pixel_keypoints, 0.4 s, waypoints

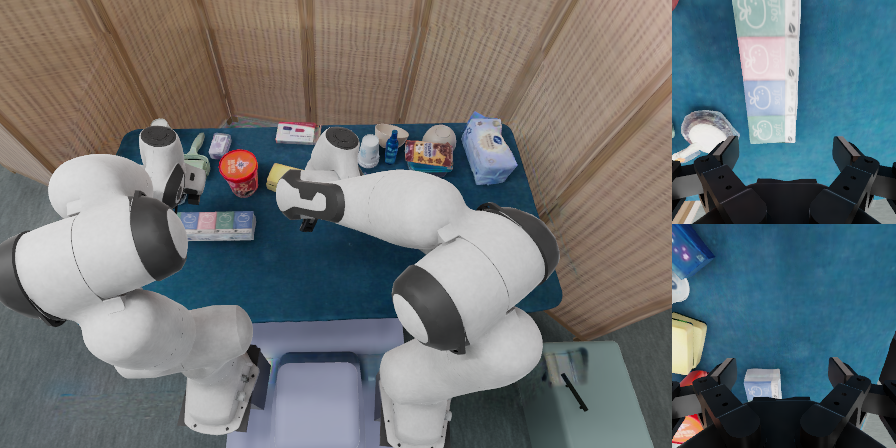R -84 -27 1098, -29 44 85, 0 88 -47, 85. L -448 -34 1140, -23 46 86, 1 88 -47, 85. Camera 1141, 1 -48 -88

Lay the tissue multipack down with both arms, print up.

R423452604413461588410507591 L334459569335515563340469560
